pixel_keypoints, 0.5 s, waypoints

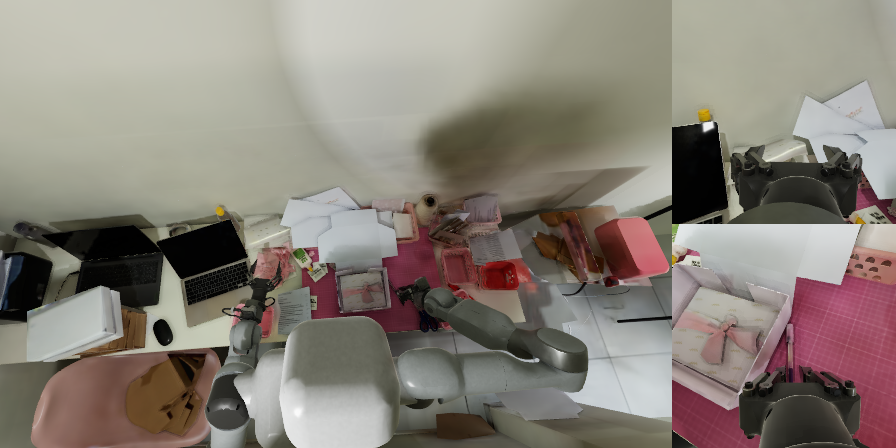R 262 280 1321, -28 7 96, 87 -41 29, 21. L -260 144 1191, 10 -79 60, 99 8 -6, 89. Camera 1364, -1 -38 -92

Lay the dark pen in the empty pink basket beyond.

R572602522553600519563592521
